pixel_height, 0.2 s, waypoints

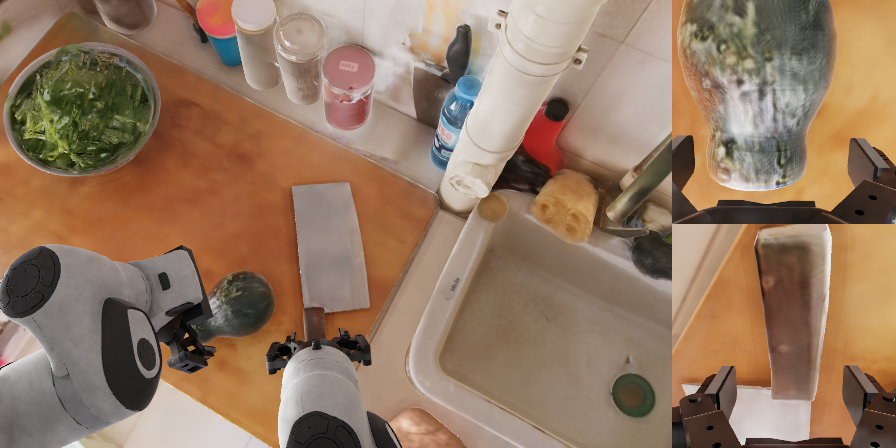R -26 876 147, -4 89 46, -100 0 -9, 60. L -195 852 167, 26 96 7, 37 -3 -93, 85. Camera 940, 0 94 35, 100 0 0

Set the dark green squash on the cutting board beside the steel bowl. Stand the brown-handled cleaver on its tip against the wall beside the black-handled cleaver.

R315332046500500500500 L207319054502499503500
